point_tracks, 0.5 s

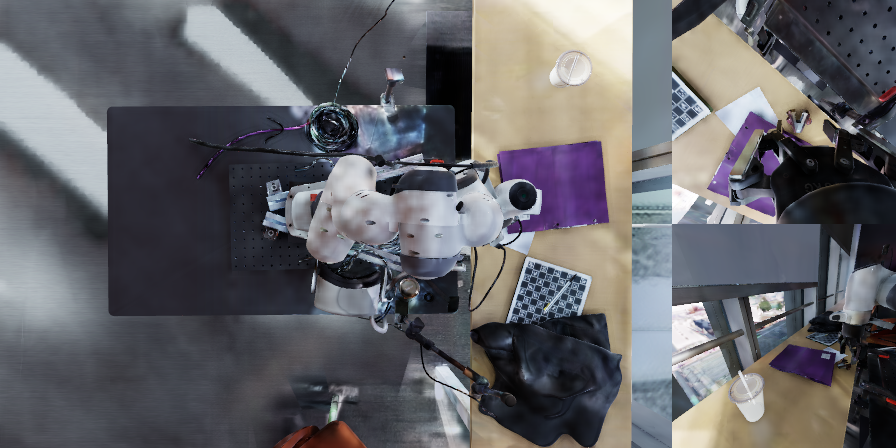R 433 -59 1951, 0 2 100, -64 -77 2, 70. Camera 2005, 0 -1 -100
0: (500.7, 200.8, 1.831)
1: (501.1, 215.4, 1.950)
2: (480.4, 190.7, 1.951)

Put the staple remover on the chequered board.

0: (499.6, 200.4, 1.861)
1: (499.2, 215.0, 1.980)
2: (479.7, 190.3, 1.981)
